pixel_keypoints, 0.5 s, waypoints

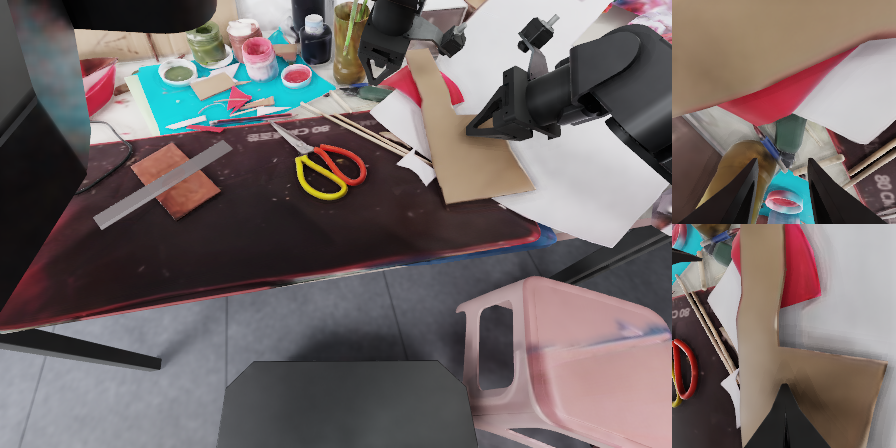R 204 -142 442, -48 7 87, 87 8 48, 0. L 70 -260 506, -9 29 95, -31 90 -31, 38. Base. Camera 364, 0 -51 -86

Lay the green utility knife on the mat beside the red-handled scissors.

R728306509631358507640363507 L559194547536311537546270538
